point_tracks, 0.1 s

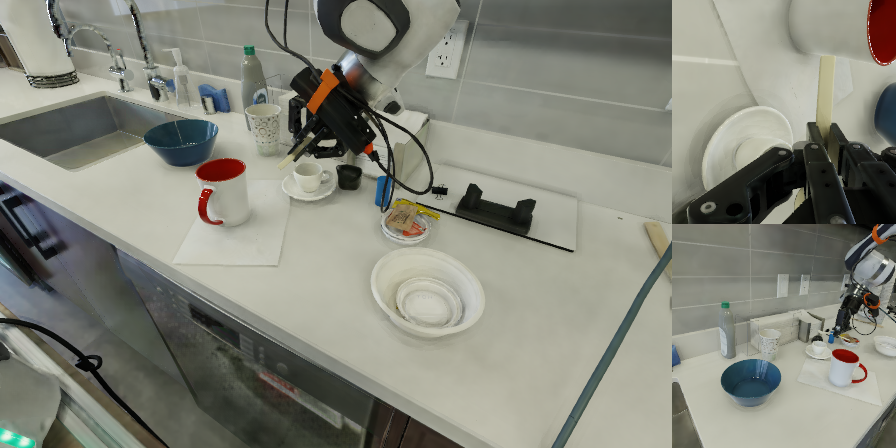R -74 -135 626, -60 45 66, -71 -69 -17, 11. Camera 411, 1 -78 -62
0: (334.8, 109.0, 0.547)
1: (302.7, 158.5, 0.628)
2: (290.7, 146.5, 0.623)

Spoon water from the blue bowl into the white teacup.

0: (316.0, 100.6, 0.531)
1: (297.3, 158.5, 0.616)
2: (288.1, 152.7, 0.615)
